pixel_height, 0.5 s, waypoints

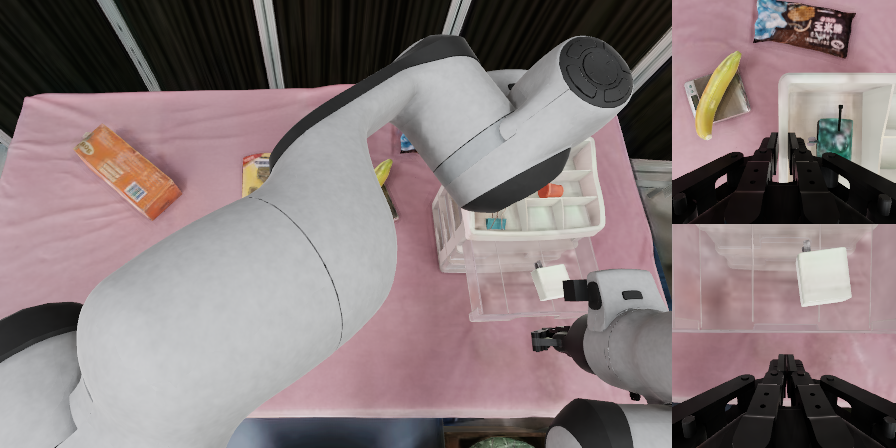R 322 661 85, -1 98 21, 100 0 3, 2. L 211 611 321, -2 98 21, 100 2 3, 10. Camera 849, 0 93 37, 100 0 0

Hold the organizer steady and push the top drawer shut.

R549317187506500500498 L469178238500499499490
